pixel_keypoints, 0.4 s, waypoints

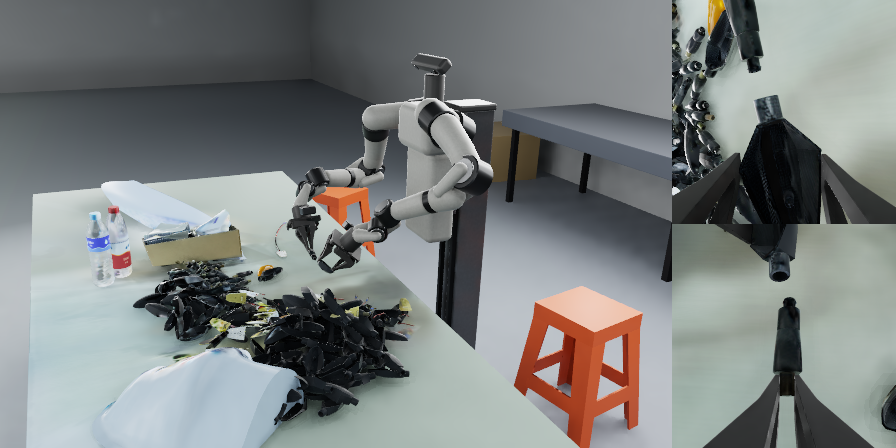R -81 73 1974, 23 92 -31, -95 15 -27, 9. L -25 113 1864, -64 61 47, 76 59 27, 49. Camera 830, 0 -94 -34

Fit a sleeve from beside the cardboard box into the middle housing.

R465483498477536498471537499 L517520499493560495487552501
